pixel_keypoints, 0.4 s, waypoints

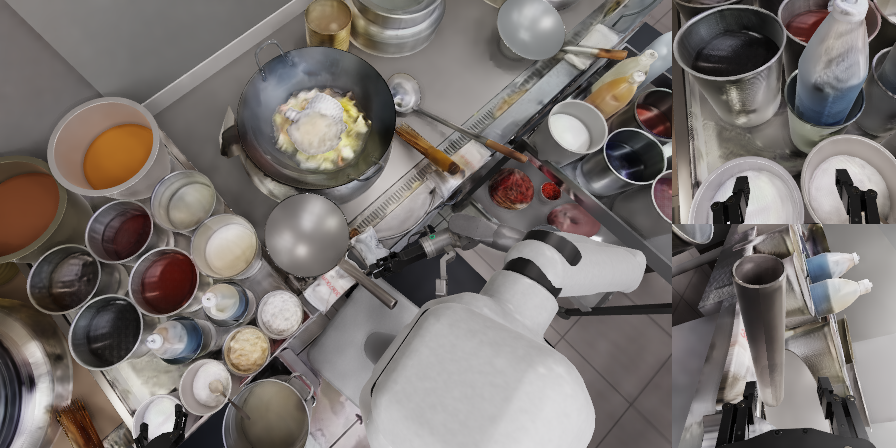R 107 127 932, -91 41 6, -26 -46 -85, 52. L -382 426 761, -38 -54 76, 88 -46 11, 72. Camera 1079, 0 -27 -96

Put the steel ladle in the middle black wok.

R595527420550544447544521464
